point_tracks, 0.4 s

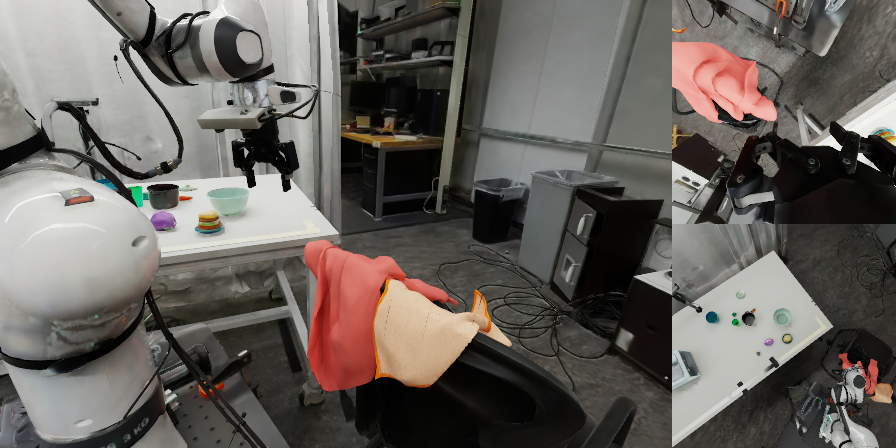R -145 -76 742, 7 90 43, -90 -13 42, 88. Camera 456, 0 -93 -36
0: (260.2, 132.9, 0.690)
1: (290.2, 191.3, 0.719)
2: (249.4, 186.8, 0.764)

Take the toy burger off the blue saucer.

0: (235.1, 145.5, 0.808)
1: (262.6, 194.0, 0.853)
2: (224.3, 190.5, 0.879)
